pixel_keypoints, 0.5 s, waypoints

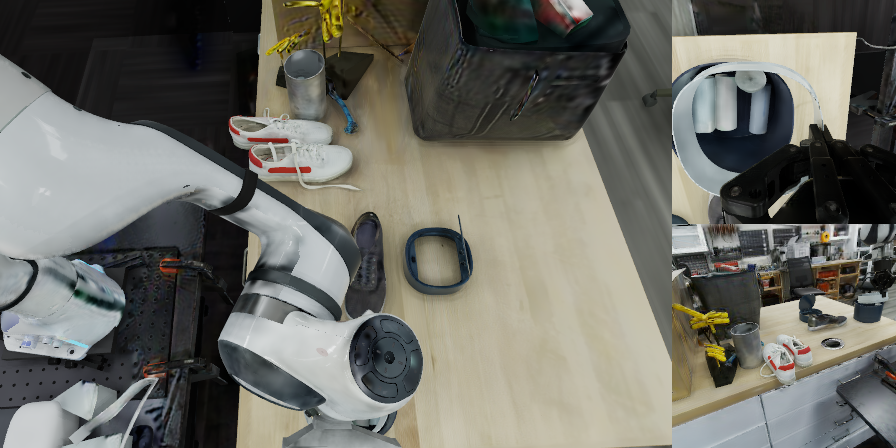R -42 256 650, -24 44 87, -97 -11 -22, 3. Camera 845, -1 -46 -89

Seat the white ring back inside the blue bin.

R497739520489751519478750522
